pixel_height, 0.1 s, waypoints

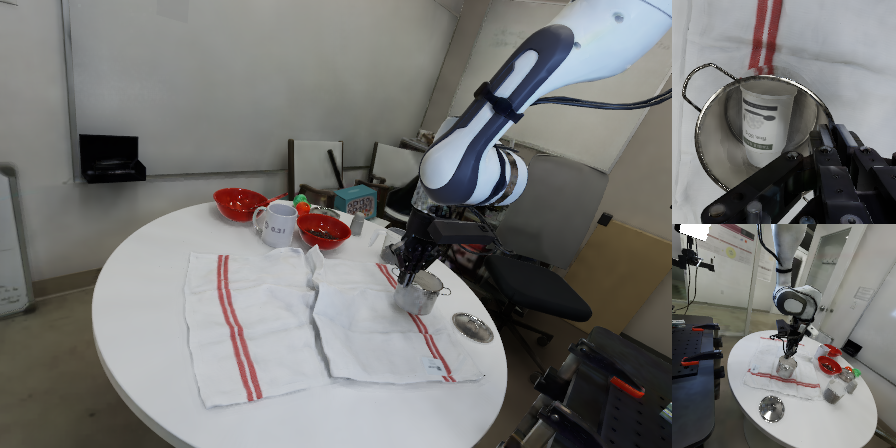R 246 370 608, 0 100 -5, -92 -1 -39, 5. Camera 473, 10 41 91, 97 -25 0

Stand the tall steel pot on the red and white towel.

R395286082505503500495
